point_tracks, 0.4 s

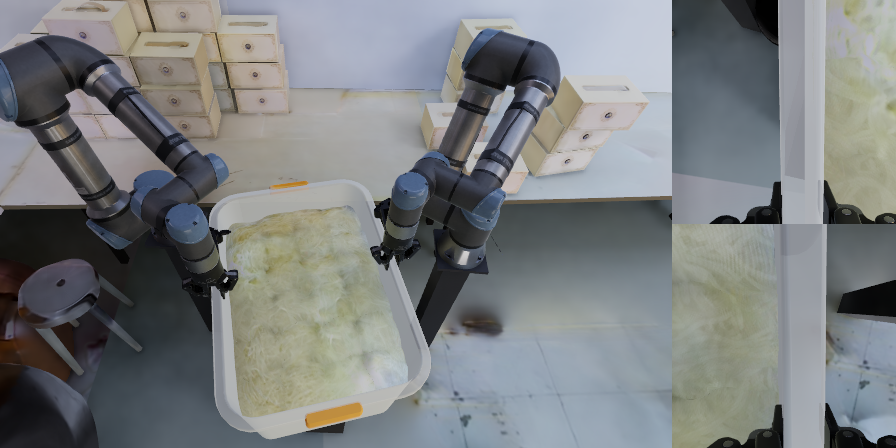R 155 113 1103, -2 62 78, 98 -15 15, 28. L -311 186 1029, -3 63 78, 98 -15 16, 28. Camera 1057, 2 -63 -78
0: (397.8, 239.0, 1.009)
1: (383.3, 265.8, 1.099)
2: (399.6, 263.0, 1.106)
10: (206.8, 270.6, 0.936)
11: (226.4, 293.6, 1.033)
12: (207.8, 296.8, 1.025)

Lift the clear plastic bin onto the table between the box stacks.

0: (398.5, 236.0, 0.999)
1: (388.5, 262.6, 1.091)
2: (395.4, 261.5, 1.094)
10: (205.6, 267.1, 0.928)
11: (220.0, 291.6, 1.023)
12: (212.1, 292.9, 1.019)
